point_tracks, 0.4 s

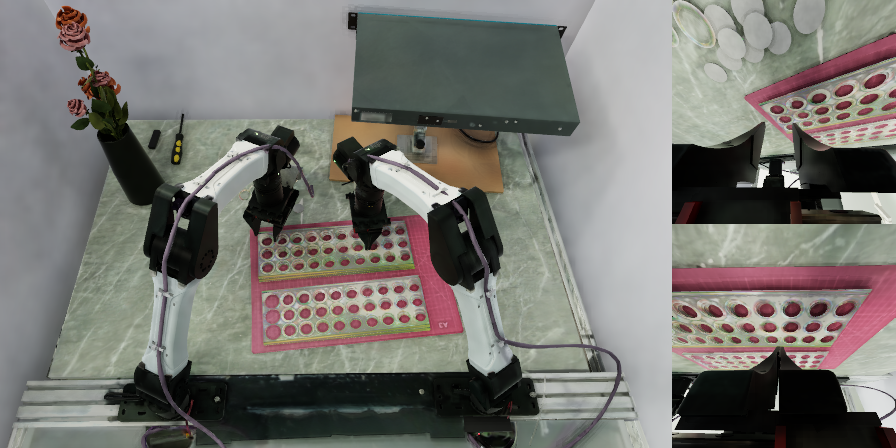R 72 40 1028, 0 53 85, 99 -9 6, 0. L -156 17 1039, -2 53 85, 94 29 -16, 42. Camera 949, 1 -52 -85
0: (371.5, 212.4, 0.927)
1: (363.5, 242.3, 1.028)
2: (372.2, 241.5, 1.029)
10: (261.6, 201.4, 0.937)
11: (280.3, 235.5, 1.034)
12: (255.1, 227.5, 1.044)

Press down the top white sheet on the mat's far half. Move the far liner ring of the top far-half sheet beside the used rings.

0: (369.7, 218.0, 0.949)
1: (361.9, 246.6, 1.050)
2: (370.5, 245.8, 1.051)
10: (261.7, 205.4, 0.958)
11: (280.0, 238.9, 1.054)
12: (255.0, 231.1, 1.064)
